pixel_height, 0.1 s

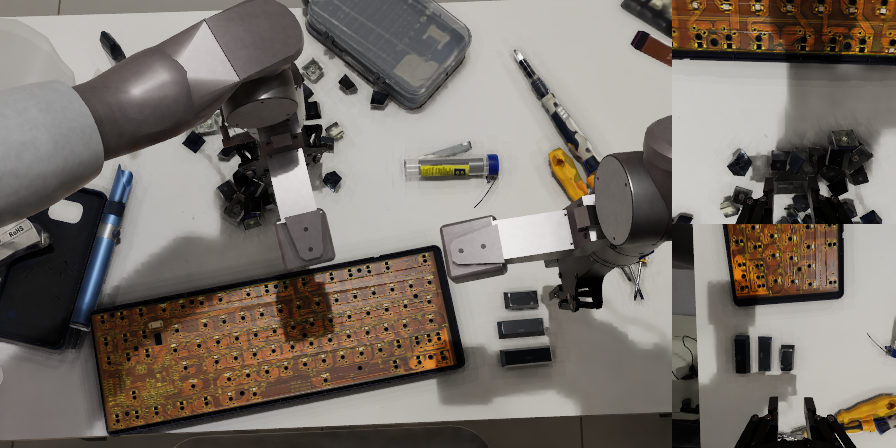R 210 1001 218, -10 99 -3, -10 2 99, 24. L -54 1067 349, 2 100 -1, -97 1 -25, 31. Camera 1084, 0 97 26, 100 0 0

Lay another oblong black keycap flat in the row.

R551266097499502529509 L292157061505501486494
